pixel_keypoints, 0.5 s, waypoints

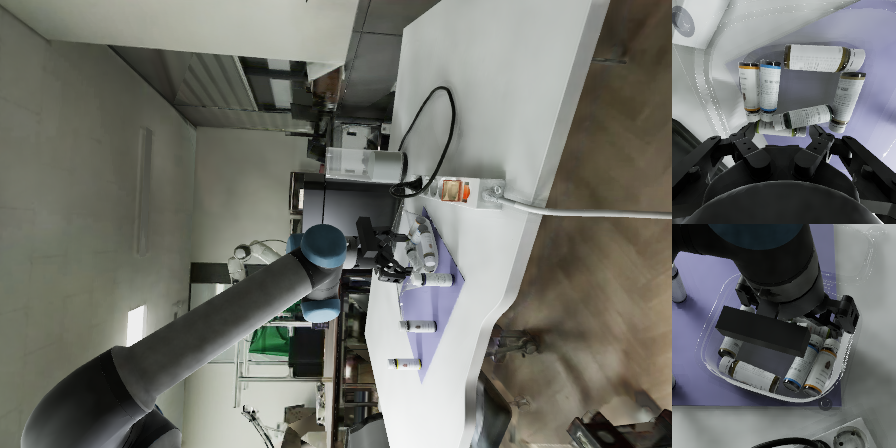R 183 75 805, 95 6 32, 14 80 -58, 85. Camera 283, -99 -4 -9

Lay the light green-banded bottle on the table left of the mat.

R528545506571533483577566509
